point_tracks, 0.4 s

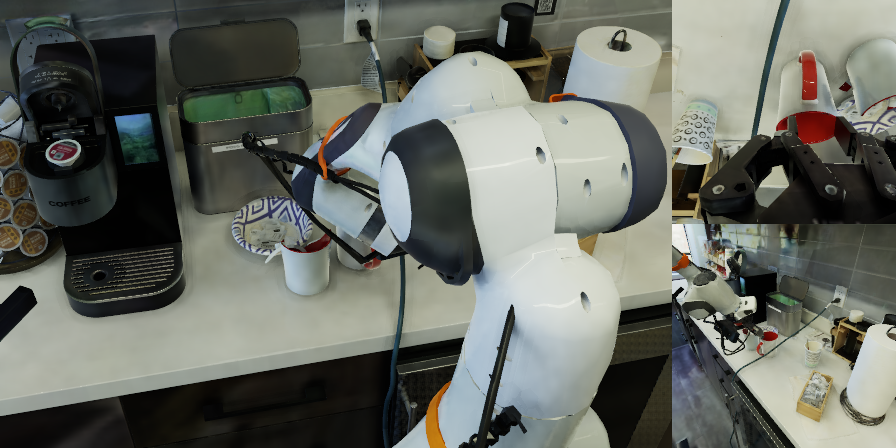R 64 -13 1256, -17 27 95, -96 20 -22, 43. Camera 974, 0 -75 -66
0: (392.4, 194.1, 1.142)
1: (393.3, 212.6, 1.263)
2: (356.9, 220.0, 1.249)

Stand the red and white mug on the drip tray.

0: (391.0, 207.1, 1.161)
1: (391.7, 224.1, 1.282)
2: (355.6, 231.8, 1.267)
